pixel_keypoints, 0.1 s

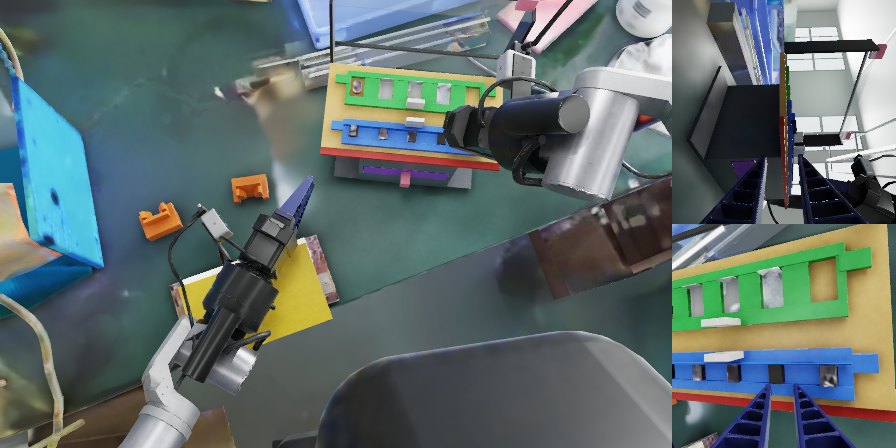R 173 -124 828, -27 -19 94, 93 21 31, 19. L -42 -59 852, 44 -87 21, 0 -24 -97, 27. Camera 919, 0 -24 -97

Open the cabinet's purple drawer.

R662376490602361489628372492 L435547500471432497473449503
